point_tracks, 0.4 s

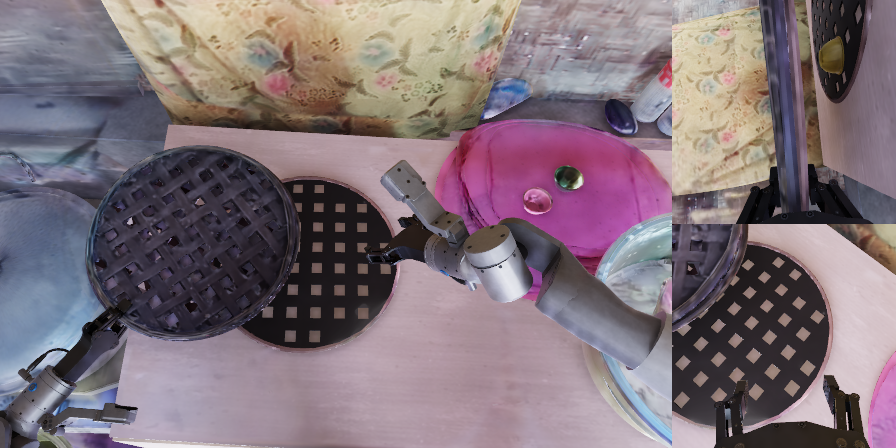R 86 21 834, -43 -10 90, 74 -60 29, 71. L -351 142 848, 60 -72 35, -3 41 91, 24. Camera 948, 0 -43 -90
0: (431.2, 247.4, 0.726)
1: (367.7, 253.8, 0.821)
2: (406.9, 220.4, 0.847)
10: (72.5, 366.8, 0.807)
11: (132.3, 311.7, 0.868)
12: (123.2, 304.9, 0.828)

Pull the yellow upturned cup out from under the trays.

0: (355.2, 251.4, 0.751)
1: (300.1, 265.3, 0.839)
2: (335.2, 226.7, 0.870)
10: (20.6, 382.6, 0.785)
11: (76.0, 318.2, 0.836)
12: (70.1, 315.4, 0.818)
